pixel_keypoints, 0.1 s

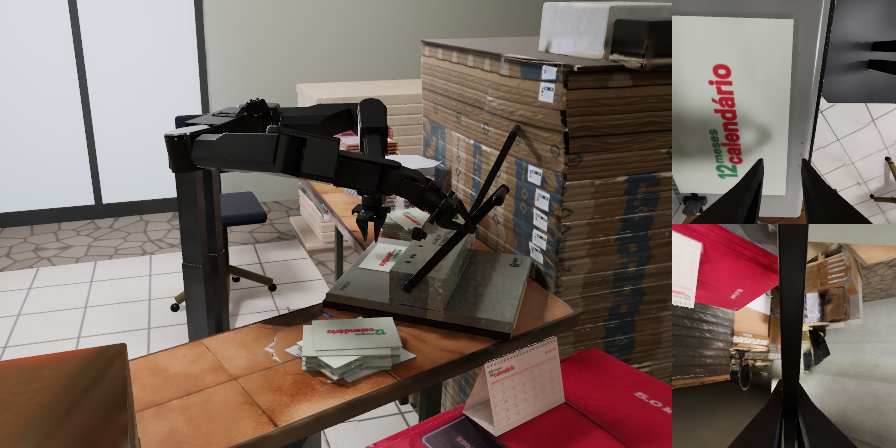R 311 10 1504, 80 60 -9, 32 -30 90, 7. L 103 40 1915, 1 94 34, -94 -11 32, 29. Camera 807, 0 -94 -34

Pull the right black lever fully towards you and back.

R602470499642521501643517496 L535463500526519501544522499
